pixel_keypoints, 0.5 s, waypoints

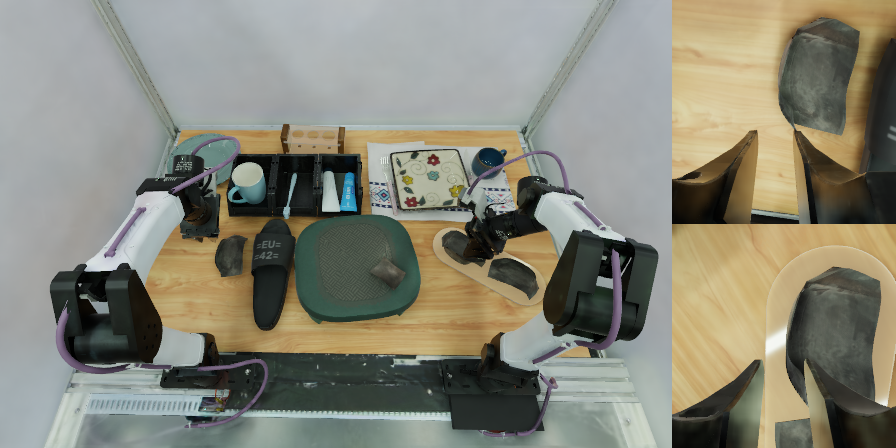R 323 58 864, -57 24 79, 51 -64 57, 27. L -305 27 845, -11 18 98, 99 -1 12, 26. Camera 856, -1 -51 -86

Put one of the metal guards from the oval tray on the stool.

R680520499629543500634527496 L359506493383518495361518493
